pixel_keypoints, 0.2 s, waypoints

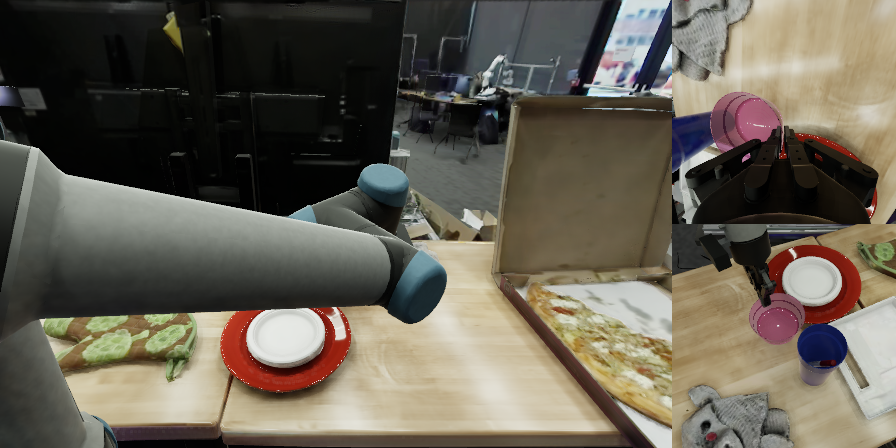R 47 147 686, -9 72 69, 15 69 -71, 4. Camera 535, 4 -88 -47

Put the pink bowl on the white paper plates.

R502560422496612429497624435
